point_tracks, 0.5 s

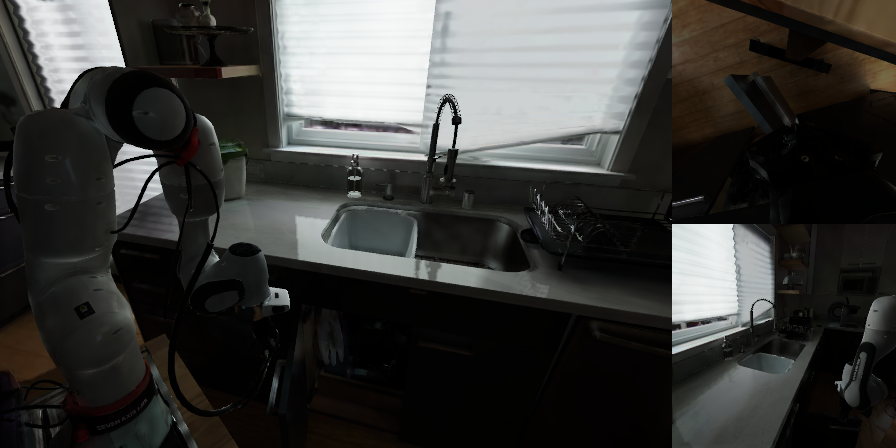R -202 359 889, 0 89 46, -85 -24 47, 1. Camera 568, 0 -89 -46
0: (256.1, 323.9, 0.834)
1: (263.9, 359.0, 0.884)
2: (258.3, 355.6, 0.894)

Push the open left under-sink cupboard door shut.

0: (255.9, 344.3, 0.866)
1: (263.4, 377.0, 0.916)
2: (258.0, 373.7, 0.926)
